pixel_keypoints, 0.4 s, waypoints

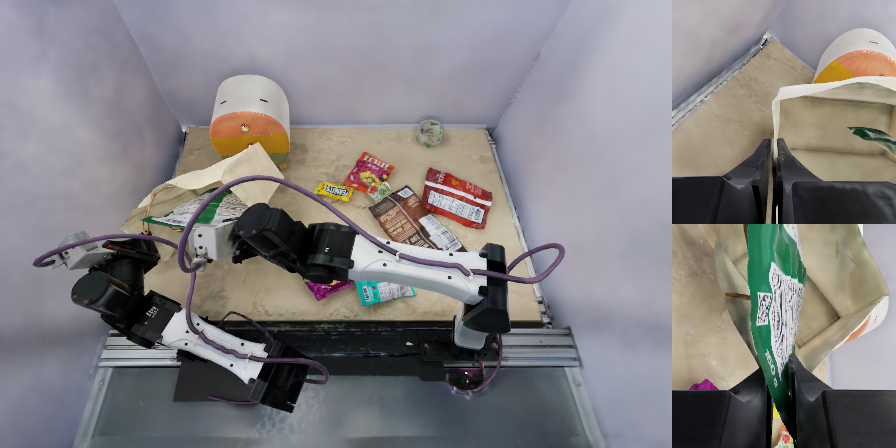R -179 -8 628, -74 -26 62, 8 -95 -31, 10. L -428 26 689, -36 -78 51, 79 -55 -28, 4. Camera 857, 0 -48 -88

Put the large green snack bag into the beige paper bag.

R450519493411501490411485493 L310589500310514502305521499
